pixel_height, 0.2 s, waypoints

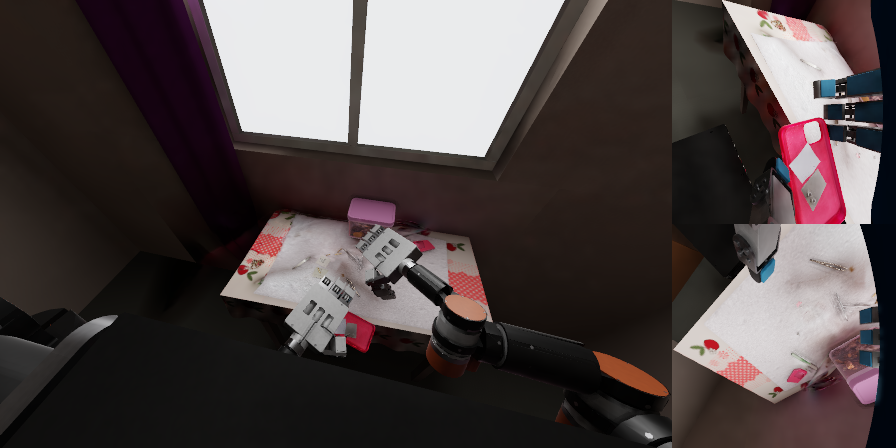R 153 595 357, 50 87 -1, -3 0 -100, 142, tips -103 -34 149, -164 -200 127, -135 -219 124, -105 -237 123. L -17 642 244, -21 96 21, 8 -19 98, 63, tips -101 53 142, -117 143 144, -87 155 141, -45 145 129. Base. Head 12 46. Camera 709, 0 72 69, 100 0 0

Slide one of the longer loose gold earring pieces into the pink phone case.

R388277115500500500500t500500500i500500500m500501500r500501500 L330322067500500500497t500500500i500500500m500500500r500500500 B500499511 E499500
